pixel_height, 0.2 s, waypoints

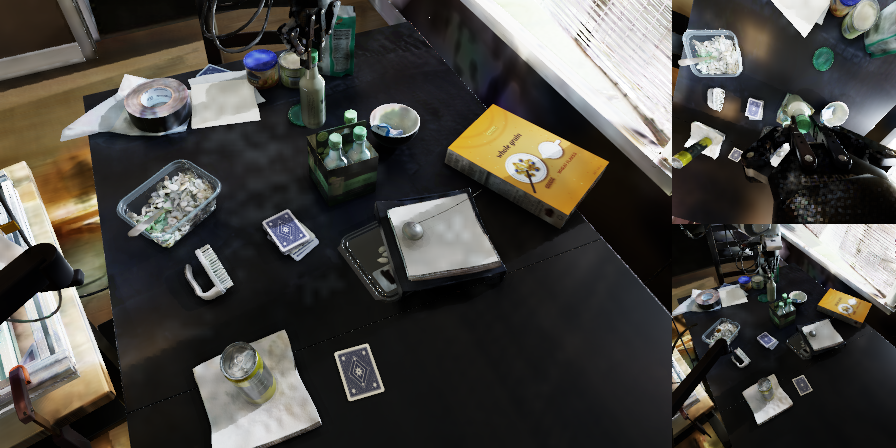R -47 542 794, -2 100 1, 62 0 79, 26. Camera 844, 0 79 61, 100 1 0

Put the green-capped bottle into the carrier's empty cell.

R319066289498503498474
